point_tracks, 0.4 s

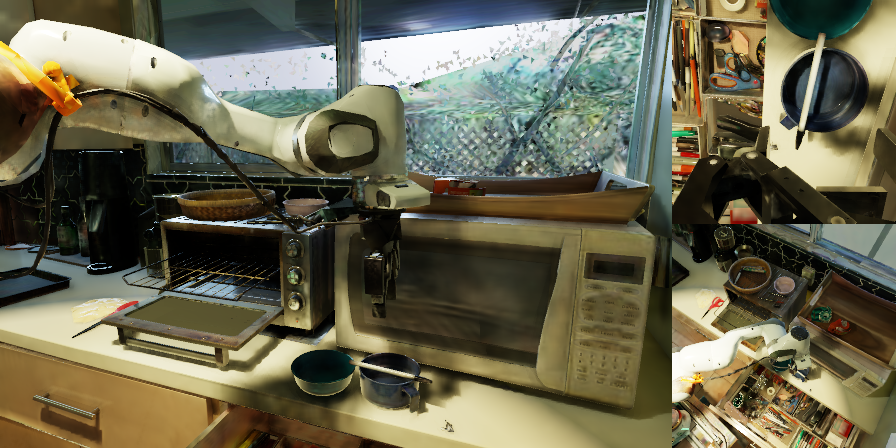R 81 136 683, 5 98 16, 32 -17 93, 79. Camera 436, -1 -98 -19
0: (382.2, 235.2, 0.664)
1: (378.1, 317.9, 0.637)
2: (390.8, 296.4, 0.729)

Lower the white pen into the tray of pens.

0: (386.0, 252.3, 0.670)
1: (376.4, 334.1, 0.648)
2: (394.8, 311.4, 0.735)
